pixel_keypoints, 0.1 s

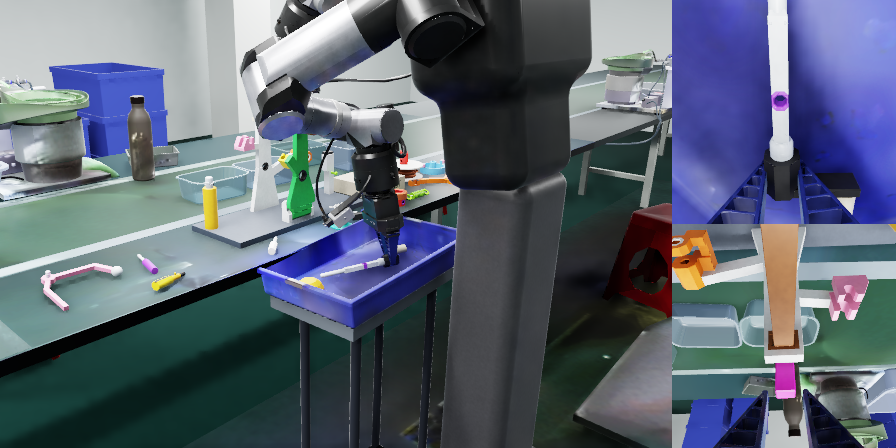R -163 -285 1411, -40 70 59, -66 23 -72, 28. L 110 74 1296, 12 95 29, -29 -24 93, 24. Camera 473, 1 -94 -33

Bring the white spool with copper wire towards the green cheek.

R446242500437310502419312498 L547473501551554493554558510
